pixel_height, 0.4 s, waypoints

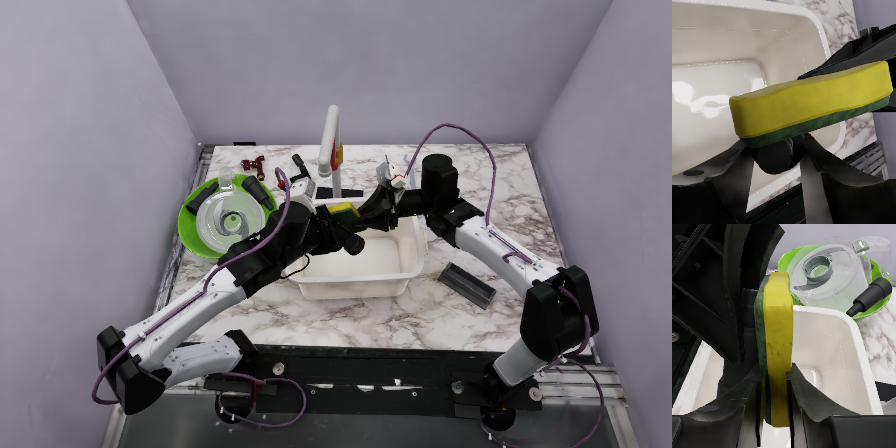R 26 690 448, -99 8 -7, -7 -6 100, 13. L -14 708 420, 54 44 71, 77 -60 -22, 36. Camera 974, -2 85 53, 100 3 0

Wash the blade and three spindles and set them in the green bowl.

R358221278499499501487 L338232266501499501464
